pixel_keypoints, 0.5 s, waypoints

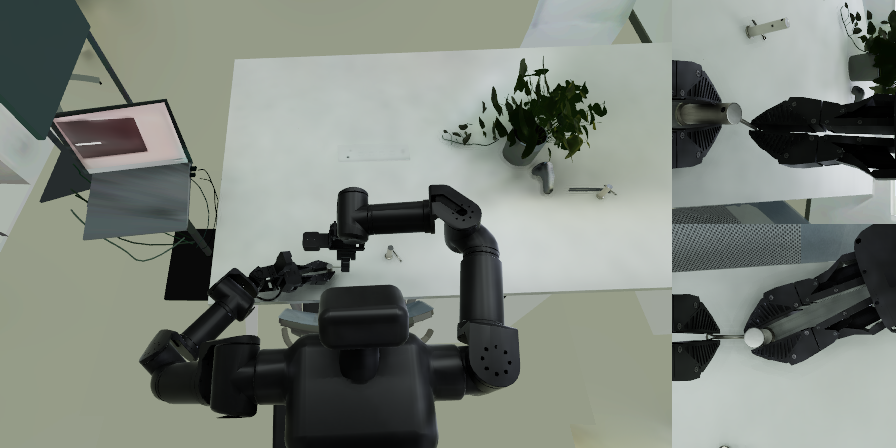R 30 135 1304, 0 50 87, 0 -87 50, 7. L -23 156 1339, 85 -7 52, 35 81 -47, 19. Camera 1266, -1 -50 -87

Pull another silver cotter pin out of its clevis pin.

R516538500515566502515559498 L461578500494574503492566497
